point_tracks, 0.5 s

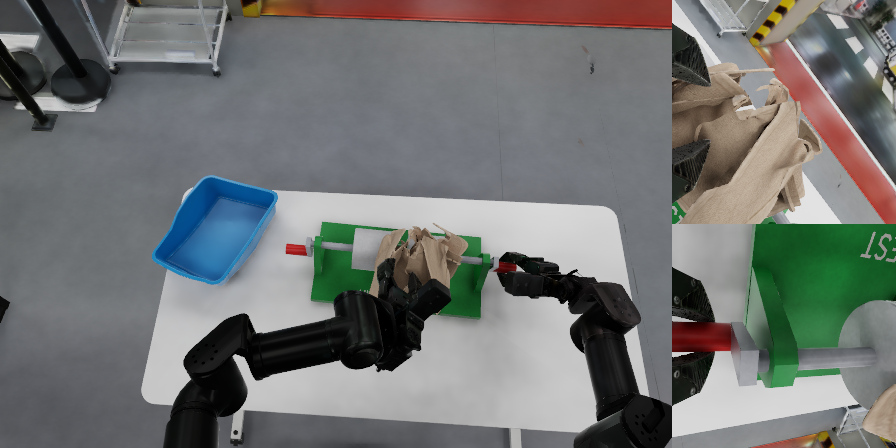R 415 108 1394, -36 -12 92, 9 -99 -10, 26. L 146 97 1237, 14 -53 84, 78 58 23, 51. Camera 1354, -2 -45 -89
0: (534.9, 277.3, 1.283)
1: (500.7, 276.1, 1.396)
2: (502.9, 258.1, 1.392)
10: (399.4, 302.8, 1.136)
11: (413.8, 276.8, 1.245)
12: (389.8, 258.9, 1.228)

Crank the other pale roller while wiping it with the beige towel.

0: (538.3, 296.8, 1.247)
1: (503.6, 288.7, 1.359)
2: (504.6, 280.6, 1.357)
10: (404.7, 298.7, 1.125)
11: (413.4, 270.0, 1.231)
12: (401.4, 260.9, 1.224)
